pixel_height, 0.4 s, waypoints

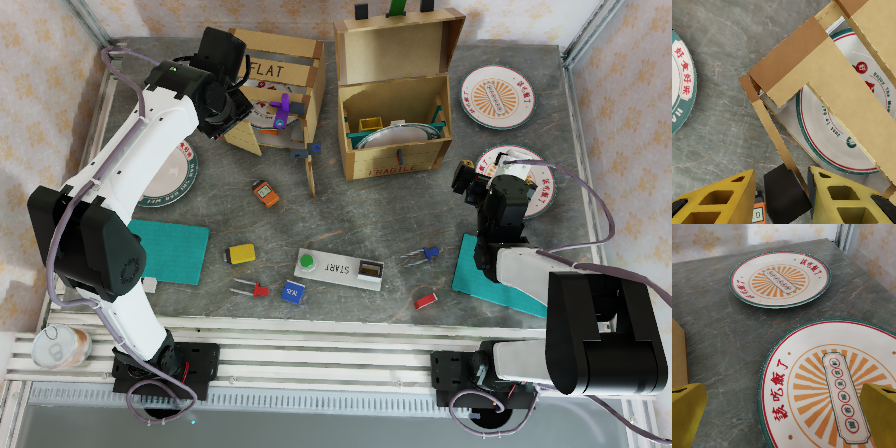R 314 766 366, 25 45 86, 95 5 -30, 94. L -218 690 451, -12 90 42, 77 -18 61, 31. Camera 844, -1 95 32, 100 1 0

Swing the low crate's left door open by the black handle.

R492173079500500500500 L207125171501540517499
